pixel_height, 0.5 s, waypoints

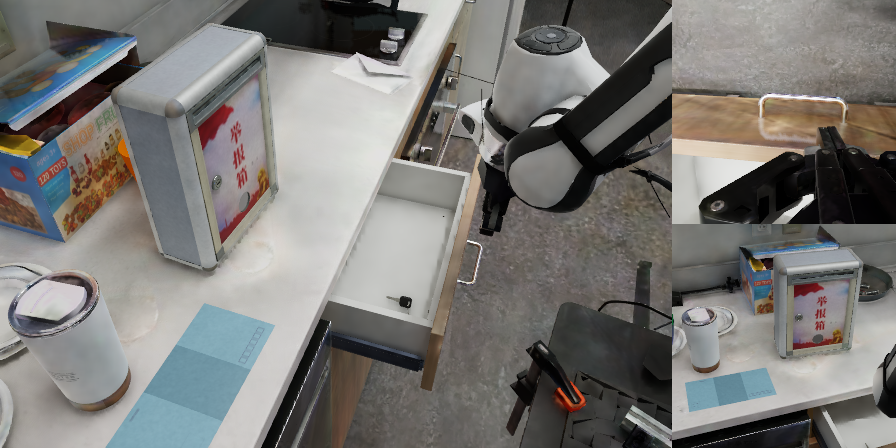R 241 612 645, 2 99 15, -31 15 -94, 3. Camera 808, 0 68 73, 100 0 0

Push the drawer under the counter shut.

R512261136505501502497
